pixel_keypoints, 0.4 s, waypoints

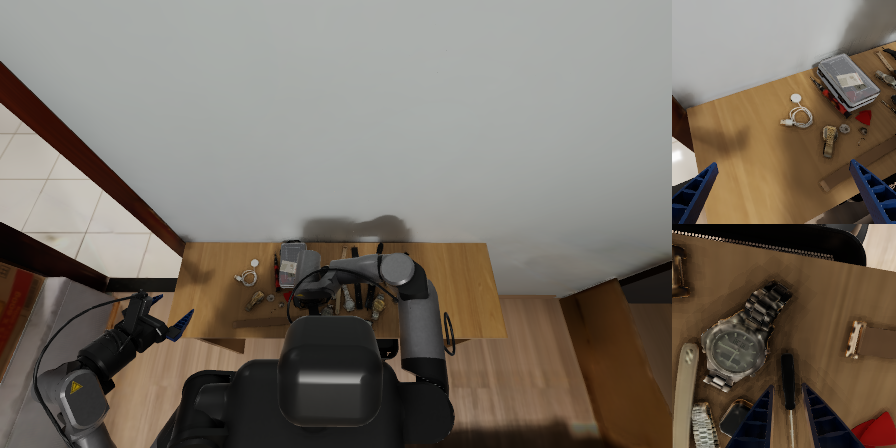R -76 281 1110, 2 52 85, -98 19 -9, 21. L -442 224 880, 34 -39 85, 92 34 -21, 101. Camera 1143, 0 -45 -89

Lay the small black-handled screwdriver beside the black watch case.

R475605509482621508473624509
